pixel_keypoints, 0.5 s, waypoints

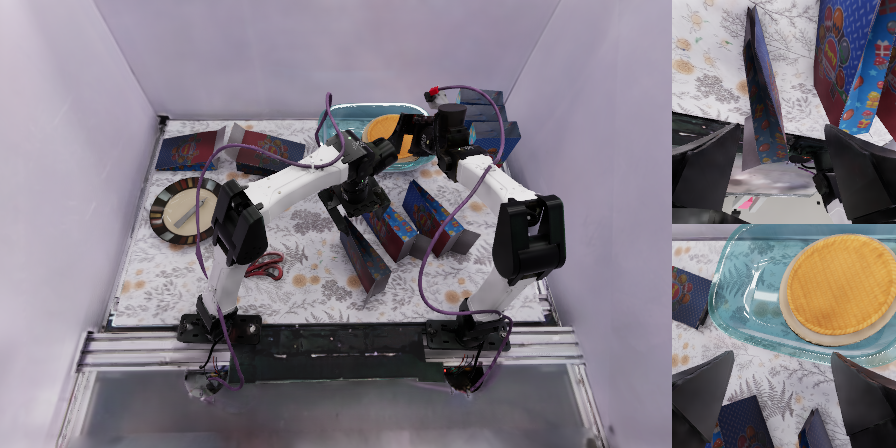R 181 -222 989, -40 -47 79, 91 -7 42, 91. L 62 -3 898, 5 40 91, 89 -43 14, 82. Camera 942, 1 -49 -87

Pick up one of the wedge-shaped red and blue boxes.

R594398500 L526472504540499503506524494
